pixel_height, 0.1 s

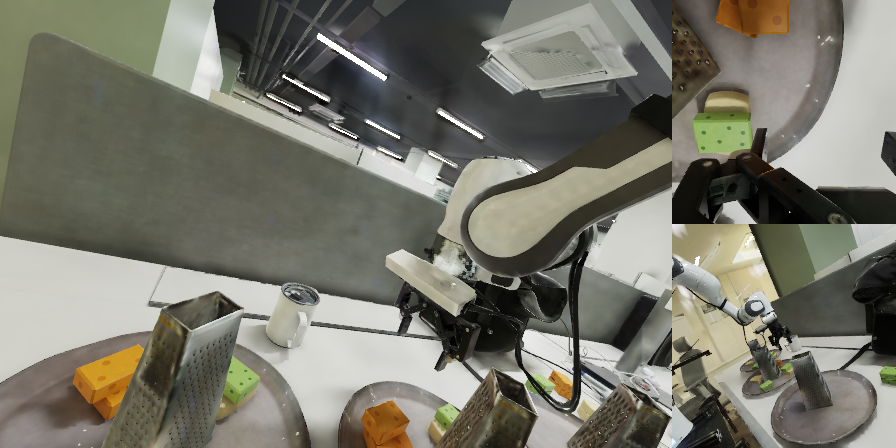R 252 231 439, 12 99 11, -57 -3 82, 86. Camera 346, 6 16 99, 93 -36 0

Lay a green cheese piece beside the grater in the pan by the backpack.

R430343121498490498499
